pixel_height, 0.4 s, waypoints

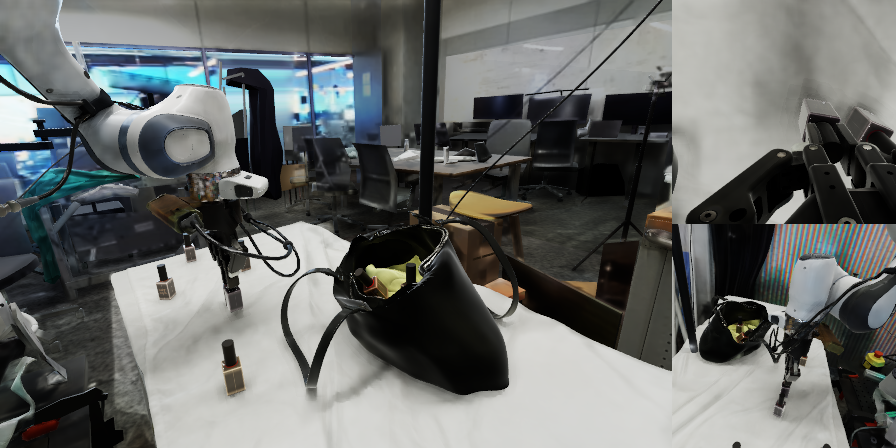R -219 303 590, -2 100 4, -67 -4 74, 17. Camera 389, -1 32 95, 100 5 0

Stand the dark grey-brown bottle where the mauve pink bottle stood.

R224276098495499498483
